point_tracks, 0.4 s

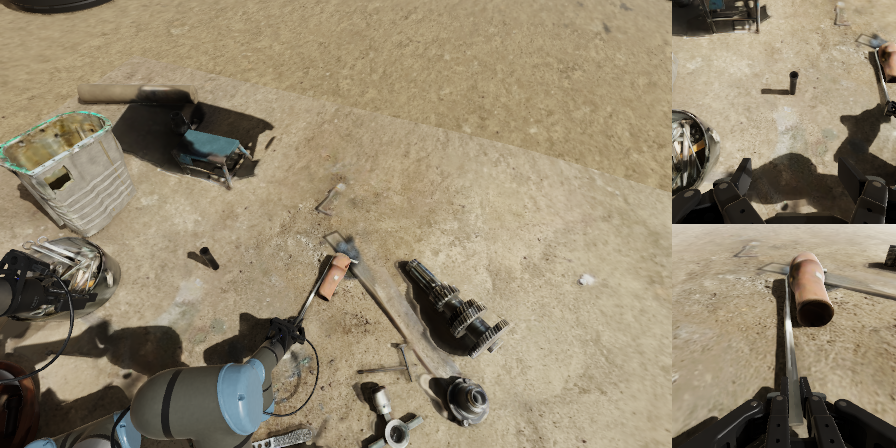R -139 359 1142, 35 -24 91, 90 36 -25, 15. L -642 168 784, 17 12 98, 93 32 -20, 87. Camera 1171, 0 -56 -83
0: (282.0, 340.0, 1.033)
1: (294.3, 319.2, 1.146)
2: (302.5, 323.3, 1.138)
10: (28.0, 295.2, 0.667)
11: (98.6, 298.1, 0.773)
12: (66.5, 282.7, 0.795)

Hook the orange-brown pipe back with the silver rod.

0: (277.8, 346.7, 1.019)
1: (292.4, 325.8, 1.131)
2: (297.2, 328.2, 1.126)
